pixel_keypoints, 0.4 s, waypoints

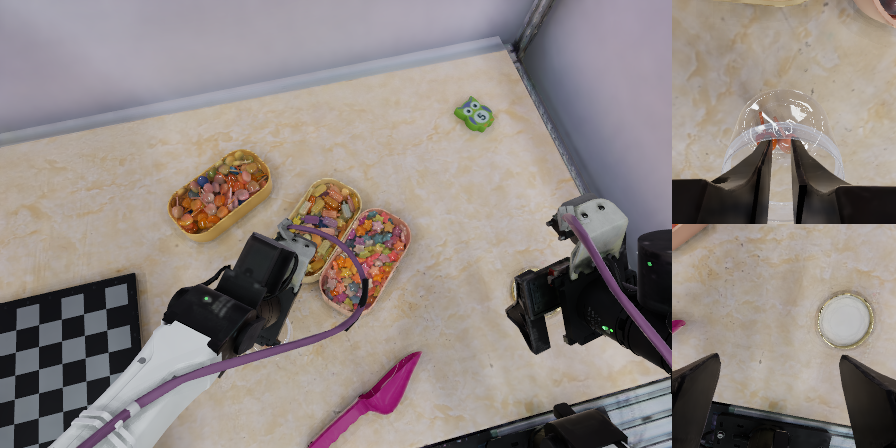R 264 92 550, -27 -24 93, 91 -38 16, 86. L -106 153 679, 13 9 99, 90 41 -15, 13. Camera 740, 1 -37 -93

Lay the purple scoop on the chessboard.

R789677500670632500739582500 L398653391435641411419628411
